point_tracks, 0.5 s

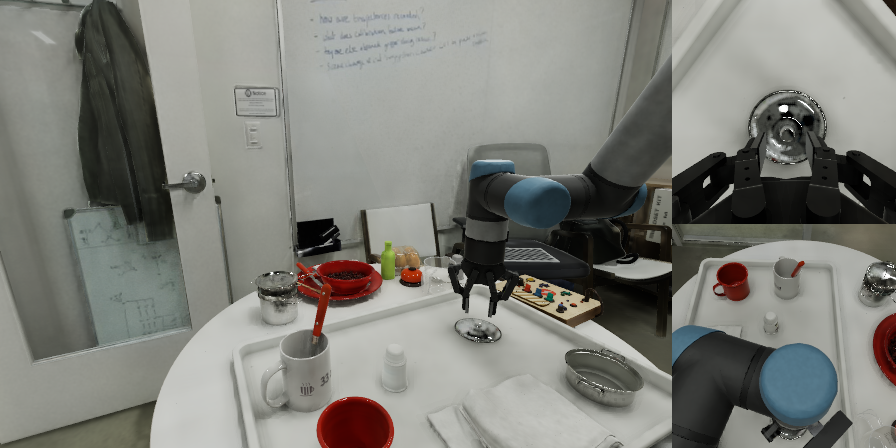R 303 174 687, 3 97 25, 92 8 -40, 37. Camera 414, -3 -97 -25
0: (484.0, 252.7, 0.657)
1: (464.5, 303.7, 0.698)
2: (493.8, 308.5, 0.676)

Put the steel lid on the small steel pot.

0: (483.7, 261.1, 0.660)
1: (465.8, 311.8, 0.701)
2: (491.9, 316.2, 0.680)
